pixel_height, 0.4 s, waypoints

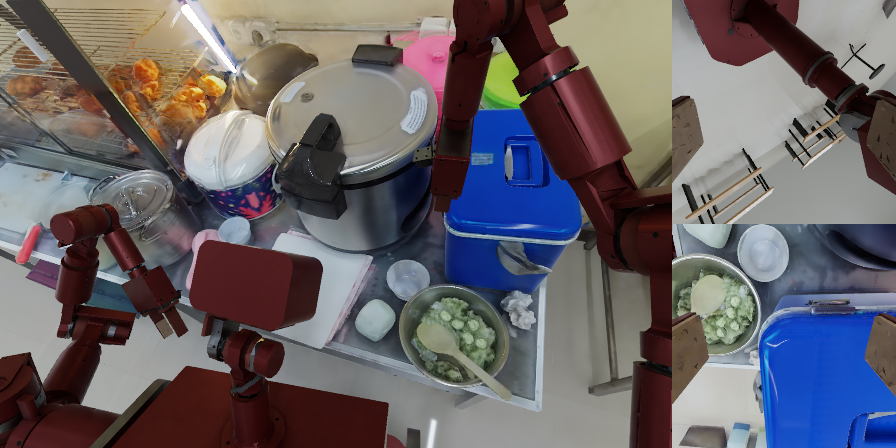R 115 487 364, -1 100 -3, 26 3 96, 74. L -471 713 205, 36 64 -68, 80 -59 -14, 74. Base. Head -10 66. Camera 841, -12 84 53, 99 15 0

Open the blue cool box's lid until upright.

R445187354500500500499 L173330128 B520499508
